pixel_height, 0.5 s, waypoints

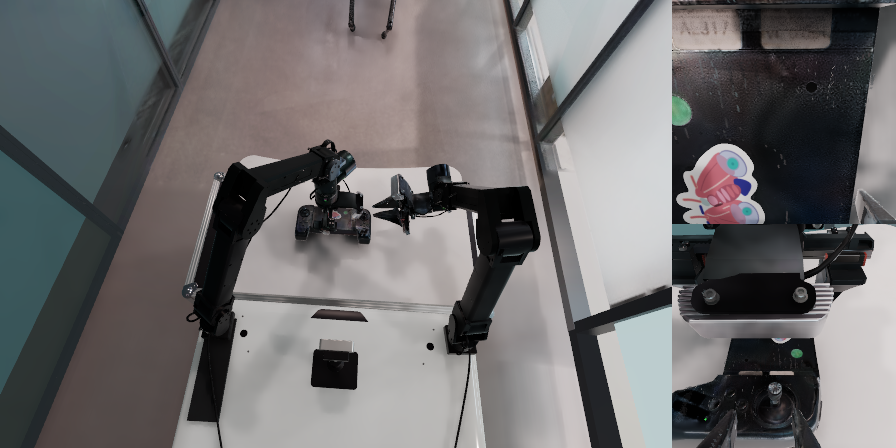R 124 847 489, -94 35 3, 7 12 99, 27. L -15 895 487, 4 99 -11, -7 -11 -99, 87. Camera 920, 1 88 47, 100 -1 0

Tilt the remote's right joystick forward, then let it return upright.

R377211072498500500499 L326221023498500503501
